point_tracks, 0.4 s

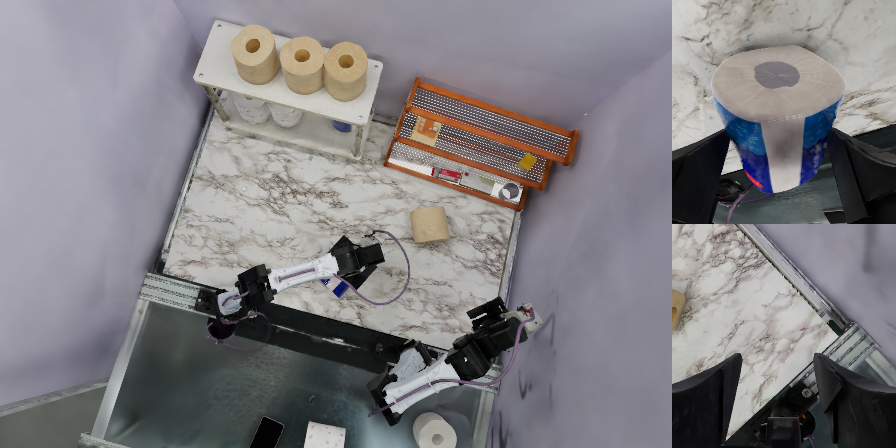R 415 255 1197, 59 -23 78, 53 84 -15, 69. L 22 149 1430, 7 9 99, 73 67 -11, 90. Camera 1522, 0 -18 -98
0: (477.0, 339.9, 1.104)
1: (482.9, 305.9, 1.204)
2: (502.3, 335.0, 1.191)
10: (340.7, 271.6, 1.311)
11: (355.6, 283.0, 1.424)
12: (330.2, 259.2, 1.436)

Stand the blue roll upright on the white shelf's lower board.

0: (477.1, 339.9, 1.104)
1: (483.1, 306.1, 1.204)
2: (502.2, 334.8, 1.191)
10: (341.6, 271.0, 1.332)
11: (356.3, 282.2, 1.446)
12: (331.6, 258.5, 1.458)
